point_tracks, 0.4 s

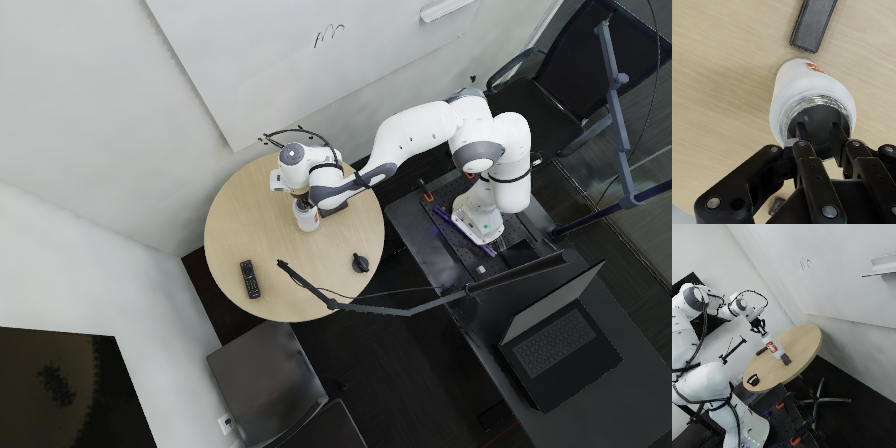R -118 -79 1231, 0 31 95, 71 67 -22, 24. Camera 1384, 0 -30 -95
0: (300.2, 188.7, 1.117)
1: (299.5, 198.3, 1.236)
2: (307.8, 206.2, 1.227)

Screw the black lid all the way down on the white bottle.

0: (303.6, 187.9, 1.086)
1: (301.4, 197.8, 1.205)
2: (312.3, 205.9, 1.195)
